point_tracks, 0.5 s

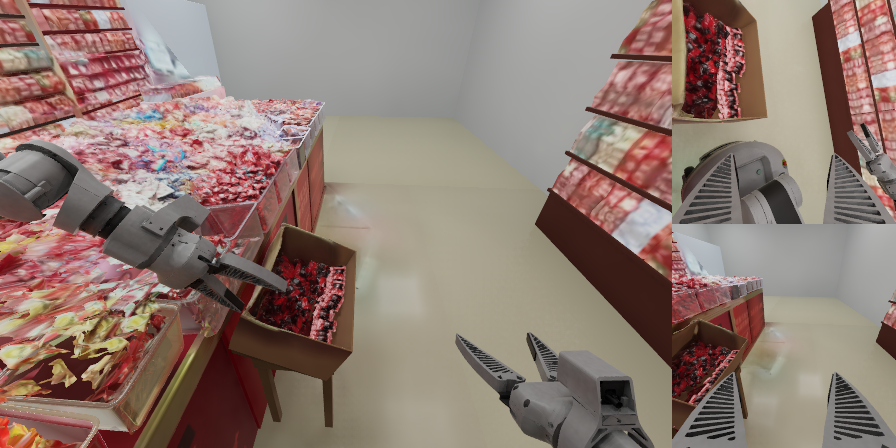R 288 211 491, -1 -21 98, 100 -2 1, 119. L -141 132 493, 67 56 50, 74 -42 -52, 119. Base. Camera 550, 0 -83 -55
0: (546.2, 395.1, 0.373)
1: (456.9, 341.2, 0.490)
2: (533.5, 339.6, 0.491)
10: (198.1, 264.6, 0.434)
11: (283.2, 284.7, 0.457)
12: (237.6, 306.4, 0.530)
base: (0.000, 0.000, 0.000)

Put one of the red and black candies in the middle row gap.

0: (546.1, 395.1, 0.374)
1: (456.9, 341.2, 0.490)
2: (533.5, 339.6, 0.491)
10: (198.0, 264.7, 0.434)
11: (282.9, 285.0, 0.457)
12: (237.6, 306.4, 0.529)
base: (0.025, 0.002, -0.026)
